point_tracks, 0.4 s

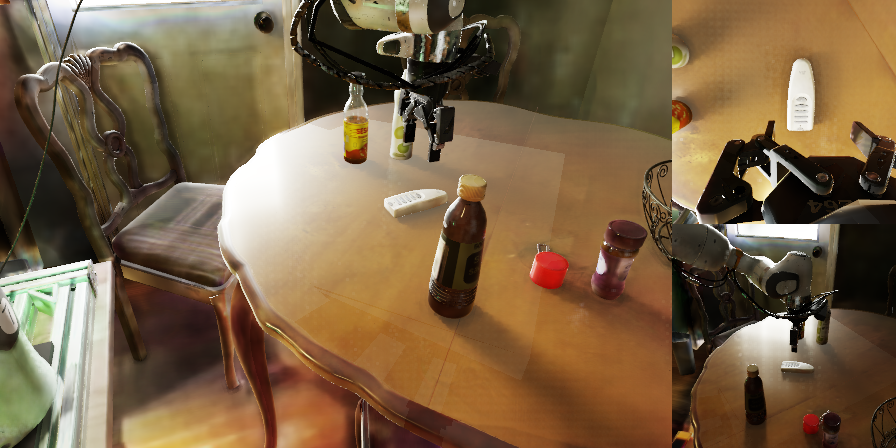R 156 -134 858, 0 84 55, 35 51 -78, 88. Camera 485, 0 -83 -55
0: (427.1, 86.6, 0.792)
1: (406.3, 140.5, 0.900)
2: (435.3, 163.3, 0.816)

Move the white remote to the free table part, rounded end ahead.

0: (427.2, 87.5, 0.795)
1: (406.1, 141.0, 0.903)
2: (435.0, 164.0, 0.819)
